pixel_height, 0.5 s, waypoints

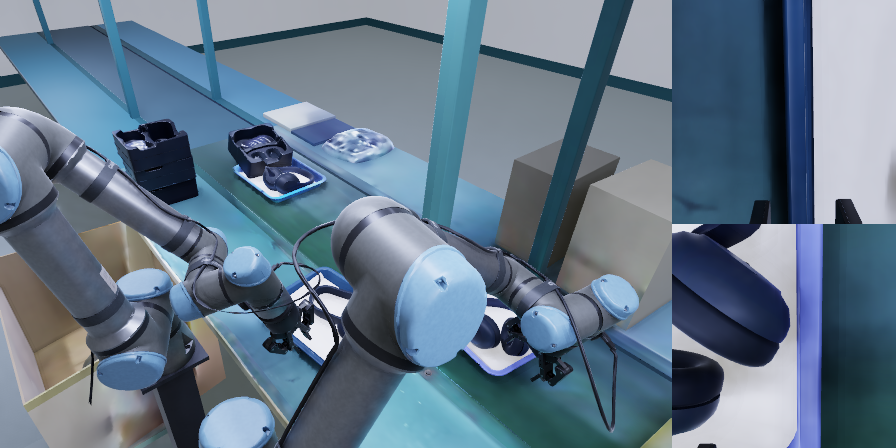R 406 828 685, -20 93 32, 47 38 -80, 87. L -80 823 731, 27 93 26, 66 -38 65, 34. Camera 905, 0 56 83, 100 0 0

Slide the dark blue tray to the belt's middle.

R522359083500500500501 L301342082500500500501
